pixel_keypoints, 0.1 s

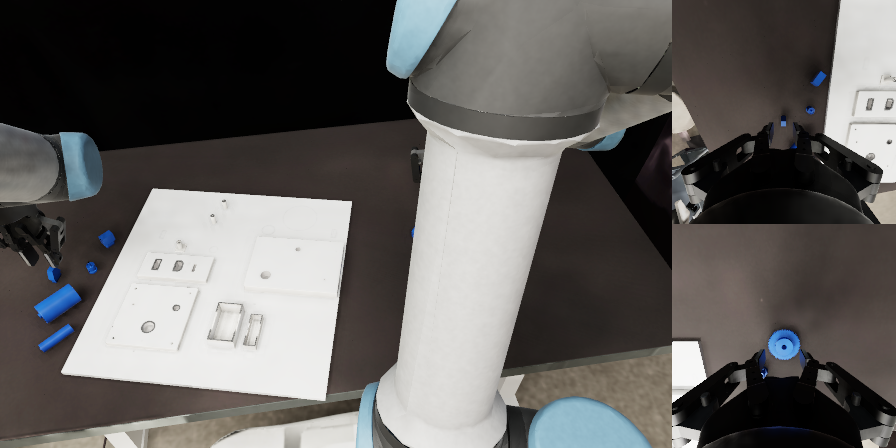R 192 -54 931, 2 68 73, 99 7 -10, 54. L -467 50 848, 3 68 73, 99 6 -9, 32. Camera 708, -2 -68 -74

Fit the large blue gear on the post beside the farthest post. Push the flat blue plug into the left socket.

R621369504588449504634453503 L172467500222549500193545500
